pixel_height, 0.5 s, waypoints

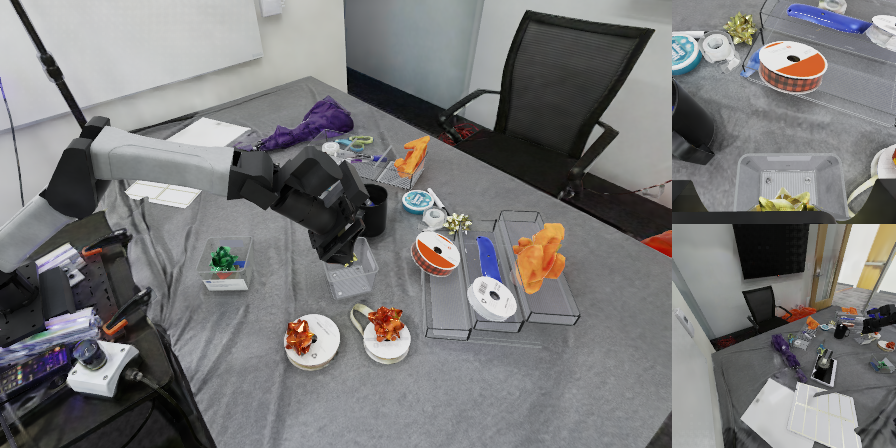R -17 539 506, 66 73 16, 24 0 -97, 46. Camera 623, -4 67 74, 100 6 0

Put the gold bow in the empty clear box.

R344264059499500503497
